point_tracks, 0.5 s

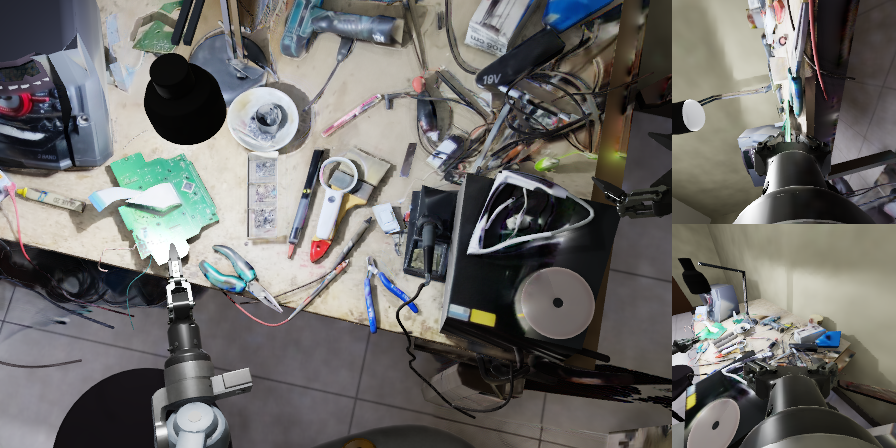R 388 -93 1144, -51 -46 73, 79 -58 18, 103. L -260 45 1330, -20 -90 38, -17 41 89, 20. Camera 1318, 0 -28 -96
0: (691.4, 193.4, 1.056)
1: (586.6, 181.8, 1.133)
2: (652.2, 130.4, 1.155)
10: (182.6, 323.7, 1.284)
11: (172.9, 257.0, 1.348)
12: (172.7, 247.3, 1.312)

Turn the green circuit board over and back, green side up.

10: (183.3, 321.9, 1.286)
11: (173.6, 252.9, 1.341)
12: (173.5, 248.0, 1.323)
